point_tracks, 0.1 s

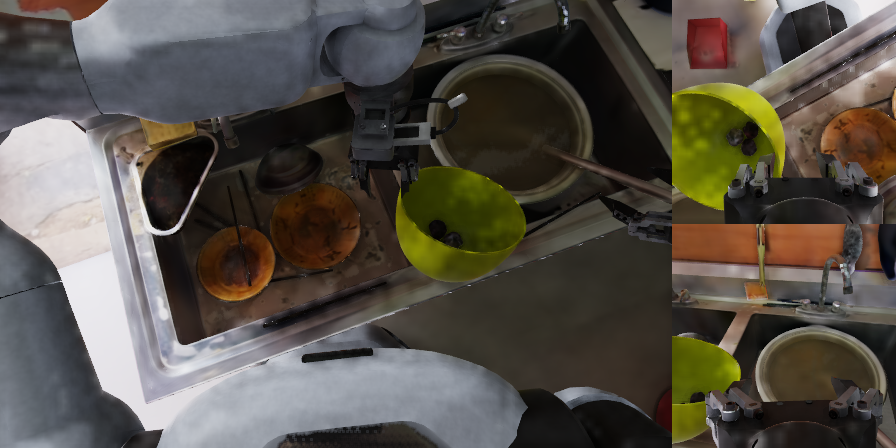R 423 -59 627, -39 -51 77, 88 -46 14, 90. L 77 -49 665, 13 46 88, -98 -7 18, 48. Camera 814, 0 -28 -96
0: (713.8, 225.8, 0.535)
1: (596.4, 200.9, 0.620)
2: (655.5, 166.8, 0.635)
10: (383.0, 144.0, 0.560)
11: (363.8, 191.2, 0.671)
12: (408.0, 193.8, 0.659)

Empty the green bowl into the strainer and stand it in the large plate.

10: (404.0, 136.4, 0.562)
11: (377.2, 182.2, 0.674)
12: (420.2, 188.7, 0.663)
